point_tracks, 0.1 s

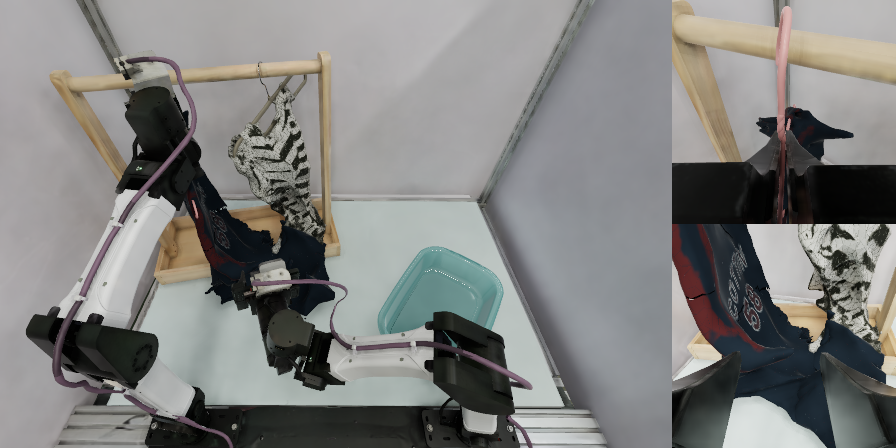R -159 100 636, -35 -78 52, 93 -20 32, 69. L -366 -221 610, -59 -67 46, 81 -43 40, 4. Camera 825, 0 -67 -74
0: (275.0, 325.3, 0.574)
1: (239.7, 276.7, 0.622)
2: (281.7, 266.2, 0.650)
10: (176.1, 148.0, 0.555)
11: (161.9, 113.8, 0.615)
12: (149.8, 117.1, 0.605)

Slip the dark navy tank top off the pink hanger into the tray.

0: (255.4, 317.1, 0.555)
1: (212.1, 267.4, 0.577)
2: (257.5, 253.9, 0.618)
10: (176.1, 148.1, 0.555)
11: (161.1, 114.2, 0.614)
12: (150.7, 117.0, 0.606)
